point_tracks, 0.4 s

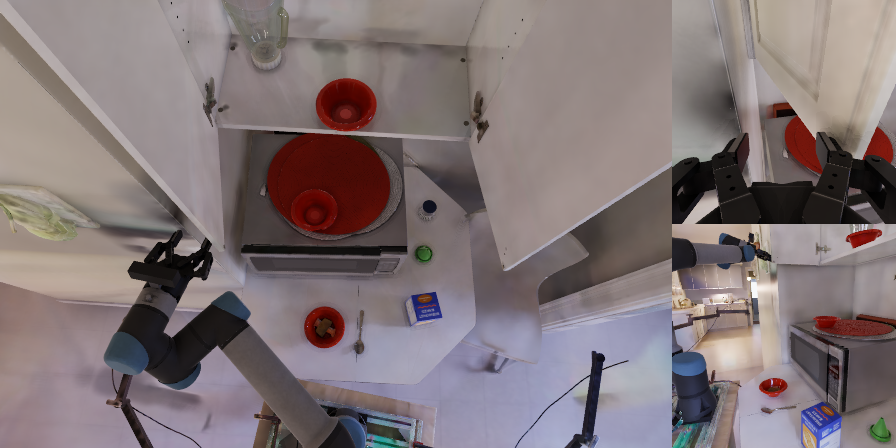R -326 35 936, 20 -73 66, 98 19 -8, 60. Camera 1596, 0 -36 -93
0: (168.0, 283.0, 0.857)
1: (175.8, 236.1, 0.939)
2: (209.2, 243.0, 0.933)

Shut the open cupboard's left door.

0: (184.7, 282.2, 0.857)
1: (188.6, 235.6, 0.938)
2: (222.7, 241.0, 0.933)
